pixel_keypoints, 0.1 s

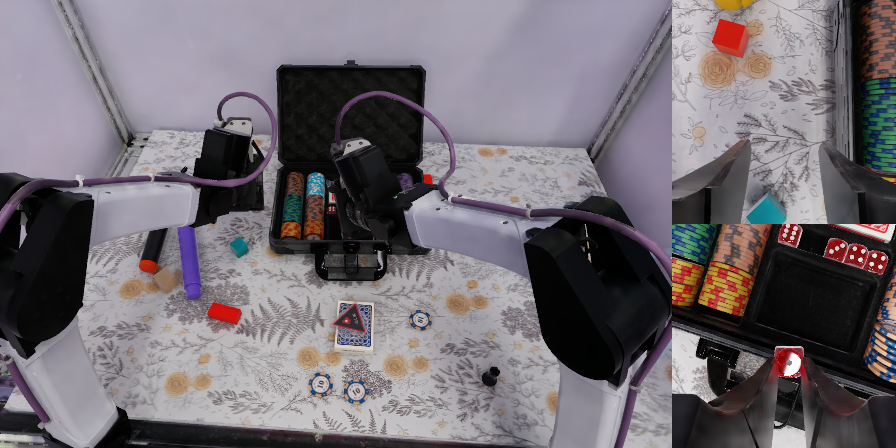R 25 -4 800, -24 -13 96, 95 -23 21, 16. L -177 -57 844, -1 -25 97, 100 1 1, 44. Camera 712, 0 -65 -76

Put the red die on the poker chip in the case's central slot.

R528491534512480536523479529 L395478503427460503391459503
